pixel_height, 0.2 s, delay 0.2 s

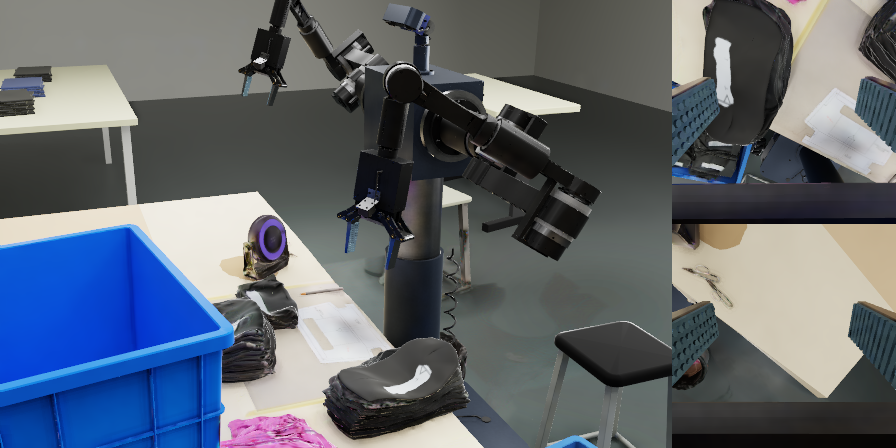R -235 446 2287, -28 96 -8, -85 -21 48, 84. L 63 570 1358, -15 99 -4, -77 -9 63, 84. Camera 872, 0 34 94, 100 0 0

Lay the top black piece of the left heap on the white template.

R257101426500500500500 L374321173502516488500
